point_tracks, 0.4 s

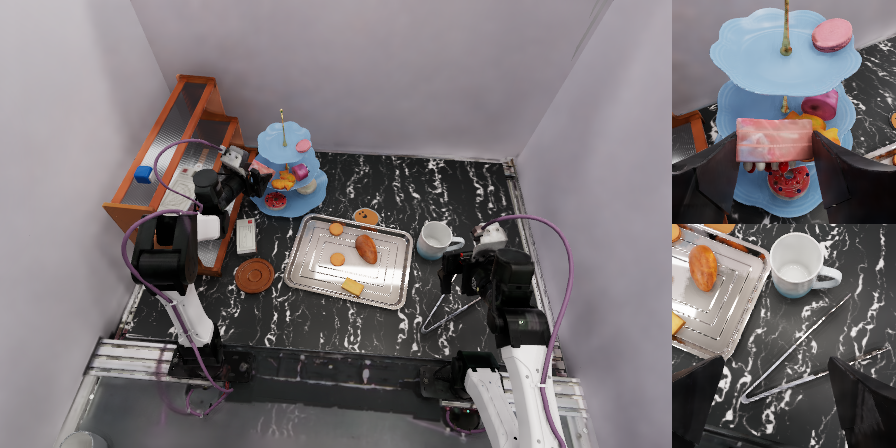R 290 104 861, -14 -40 91, 99 -11 10, 91. L -216 -153 1047, 53 -69 49, 85 45 -27, 63. Camera 973, 2 -56 -83
0: (486.9, 299.0, 0.752)
1: (437.8, 271.8, 0.855)
2: (483.4, 265.9, 0.866)
10: (231.3, 197.9, 0.988)
11: (271.3, 175.9, 1.036)
12: (248.0, 163.9, 1.059)

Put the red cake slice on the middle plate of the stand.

0: (486.9, 299.0, 0.752)
1: (437.7, 271.9, 0.855)
2: (483.4, 265.9, 0.866)
10: (237.7, 193.4, 1.013)
11: (275.5, 172.0, 1.064)
12: (254.0, 161.4, 1.085)
